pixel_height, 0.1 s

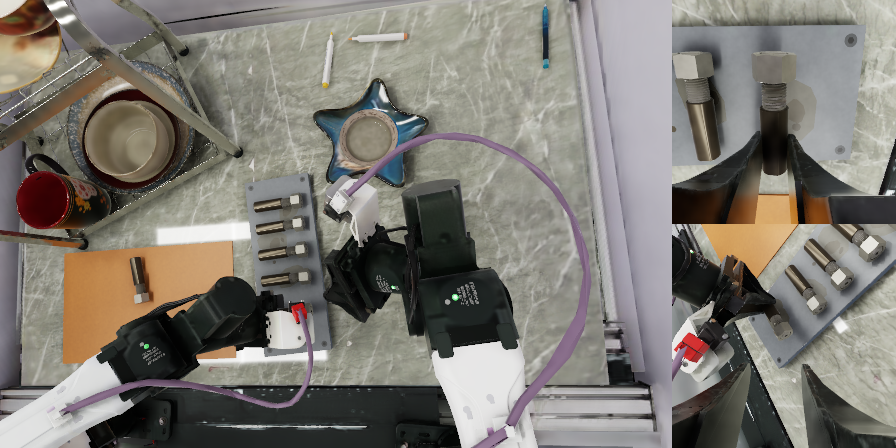R -75 528 -23, -83 55 8, 45 58 68, 43. L -199 650 -89, 51 86 2, 11 -4 -99, 20. Camera 707, -14 98 10, 99 14 0

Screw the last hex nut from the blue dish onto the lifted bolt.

R339284180501498502501 L278308046505497503480
